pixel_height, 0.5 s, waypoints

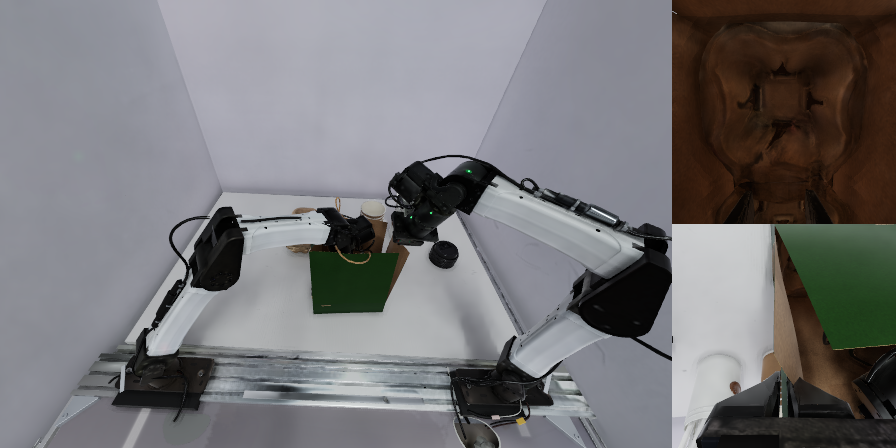R 175 444 428, -15 92 36, -99 -14 -5, 4. L 56 617 417, 21 98 0, 6 -1 -100, 31. Camera 696, 2 67 74, 100 -3 0

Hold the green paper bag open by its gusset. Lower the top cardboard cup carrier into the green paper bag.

R399241252500500500499 L349267156503501490499
